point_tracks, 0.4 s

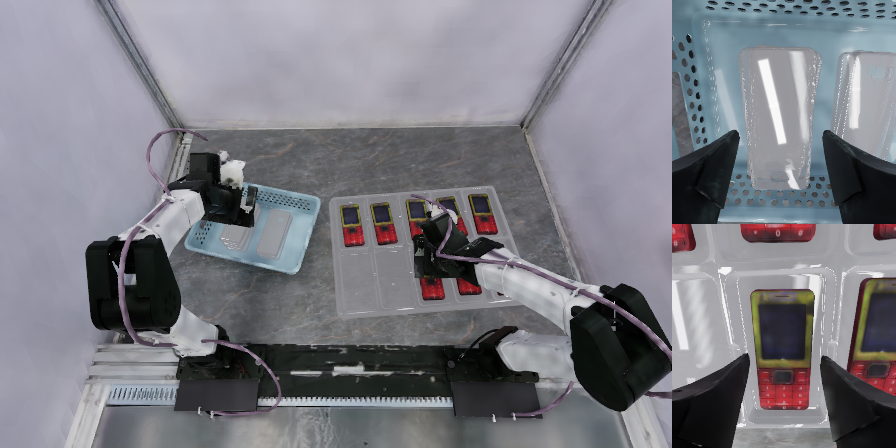R 243 110 870, 1 1 100, 100 -3 -1, 64. L -264 -14 911, 13 2 99, 98 17 -13, 81. Camera 857, -3 -50 -87
0: (446.3, 273.3, 0.750)
1: (415.2, 267.6, 0.871)
2: (448.3, 266.7, 0.869)
10: (215.2, 216.5, 0.792)
11: (254.6, 221.8, 0.904)
12: (219.1, 215.5, 0.917)

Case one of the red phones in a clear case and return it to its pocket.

0: (444.8, 274.4, 0.761)
1: (414.3, 268.6, 0.881)
2: (447.1, 267.6, 0.880)
10: (215.1, 216.5, 0.792)
11: (254.5, 221.7, 0.904)
12: (219.2, 215.4, 0.917)
